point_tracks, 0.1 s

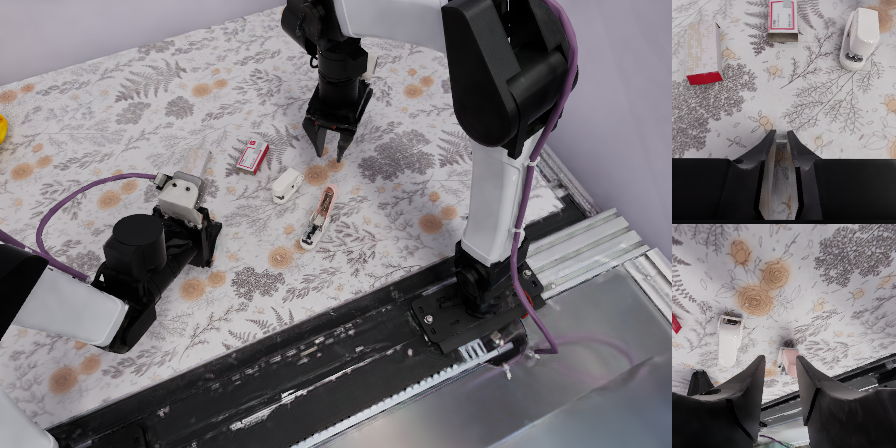R -8 -123 749, 0 46 89, 95 29 -15, 31. L -206 -1 760, 31 -59 74, 94 29 -16, 11. Camera 690, 0 -47 -88
0: (330.4, 97.6, 0.642)
1: (316.6, 145.1, 0.753)
2: (346.0, 153.2, 0.745)
10: (170.8, 272.3, 0.671)
11: (220.8, 226.4, 0.758)
12: (203.8, 221.0, 0.763)

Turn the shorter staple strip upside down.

0: (330.4, 97.5, 0.642)
1: (316.1, 144.9, 0.753)
2: (346.1, 153.2, 0.745)
10: (168.9, 265.7, 0.658)
11: (218.3, 222.5, 0.750)
12: (204.8, 218.2, 0.754)
